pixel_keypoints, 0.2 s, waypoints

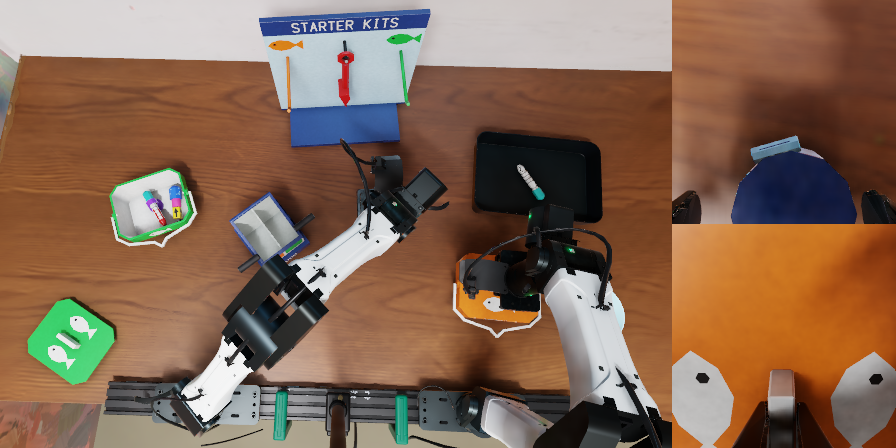R 317 120 788, 0 26 97, 10 -96 25, 9. L 97 -53 877, -3 -27 96, 100 -5 2, 65. Camera 874, 0 -25 -97

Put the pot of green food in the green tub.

R691581500663601501663585498 L555480502562458501529461501
